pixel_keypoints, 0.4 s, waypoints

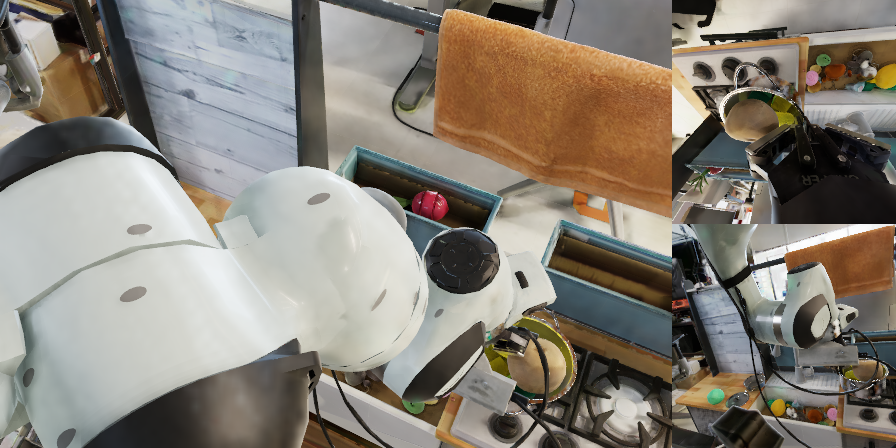R 208 161 898, 27 37 89, -86 -33 39, 9. Camera 921, 0 -64 -77

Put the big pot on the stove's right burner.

R738668483740700487726691483
